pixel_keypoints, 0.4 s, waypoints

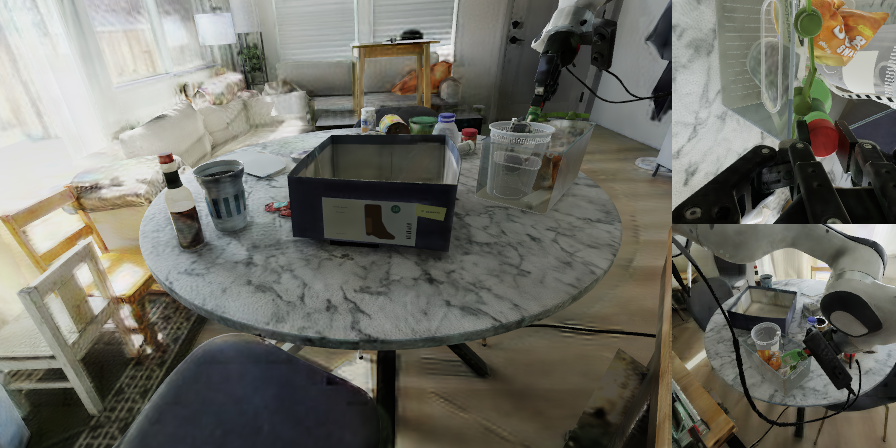R 474 -281 820, -38 92 -1, -56 -24 -79, 25. Camera 339, -6 -87 -49

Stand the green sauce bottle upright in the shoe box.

R724232485705306475704299498
